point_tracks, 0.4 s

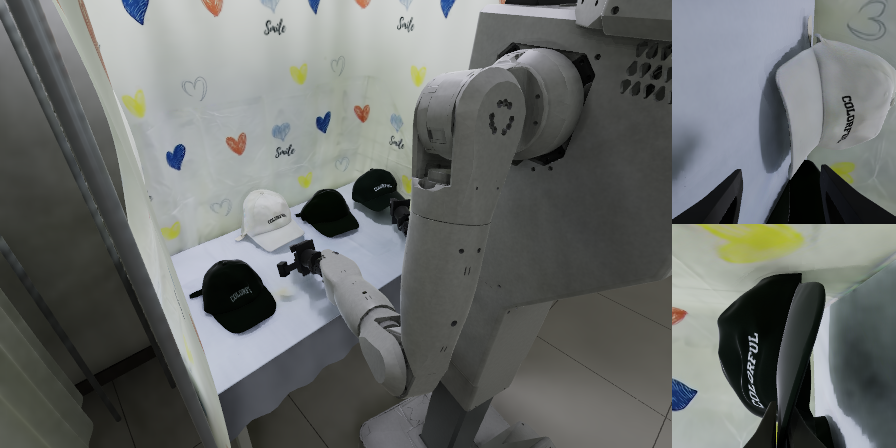R 230 -92 1430, -20 -53 82, 1 84 54, 6. L -139 98 1198, -57 -10 82, -23 -93 -28, 47. Base. Camera 826, 0 -83 -56
0: (404.0, 216.4, 1.331)
1: (393.6, 198.2, 1.423)
2: (393.0, 203.8, 1.437)
10: (313.1, 259.7, 1.100)
11: (292.1, 243.9, 1.189)
12: (297.4, 262.1, 1.207)
base: (0.000, 0.000, 0.000)

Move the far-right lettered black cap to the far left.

0: (407.8, 212.5, 1.352)
1: (393.6, 196.5, 1.443)
2: (393.2, 200.9, 1.454)
10: (313.4, 251.5, 1.158)
11: (295.7, 236.5, 1.252)
12: (300.5, 254.5, 1.269)
base: (0.000, 0.000, -0.002)
